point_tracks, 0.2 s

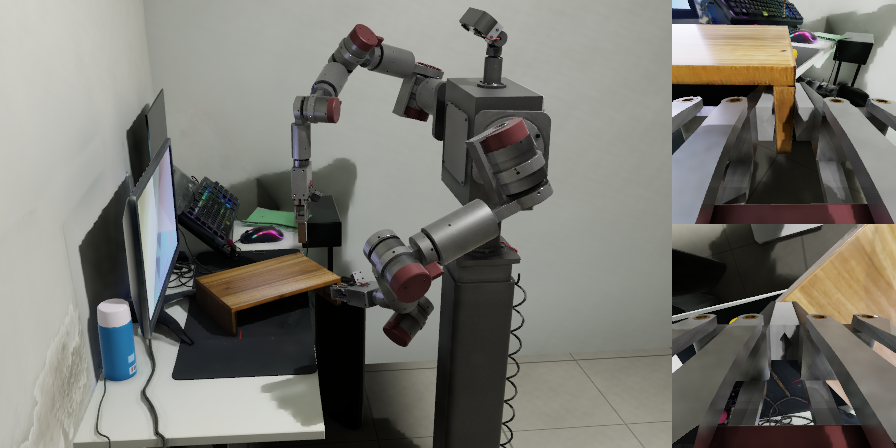R -89 33 2014, 0 94 35, -13 34 -93, 0. L -7 163 1929, -55 -3 84, 82 -20 53, 13. Camera 856, 0 -94 -34
0: (302.0, 194.0, 1.972)
1: (303.4, 235.0, 2.023)
2: (302.2, 237.7, 2.004)
10: (360.1, 292.3, 1.828)
11: (338.6, 285.7, 1.937)
12: (328.1, 288.8, 1.920)

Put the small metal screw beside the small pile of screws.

0: (302.4, 193.2, 1.972)
1: (303.5, 234.4, 2.022)
2: (302.3, 237.0, 2.003)
10: (360.1, 292.4, 1.828)
11: (336.6, 286.3, 1.934)
12: (330.1, 288.2, 1.923)
